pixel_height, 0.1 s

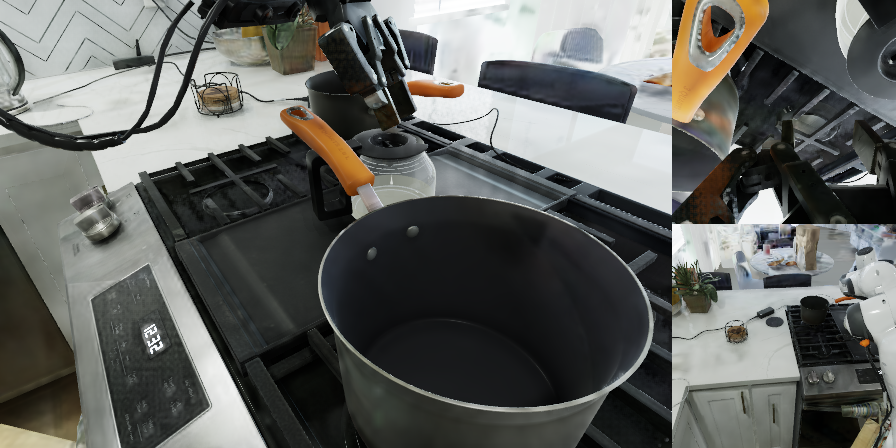R 55 145 432, 40 87 -28, 43 10 90, 44. Camera 333, -3 54 84, 100 5 0

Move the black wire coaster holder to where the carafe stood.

R376098192501494495499
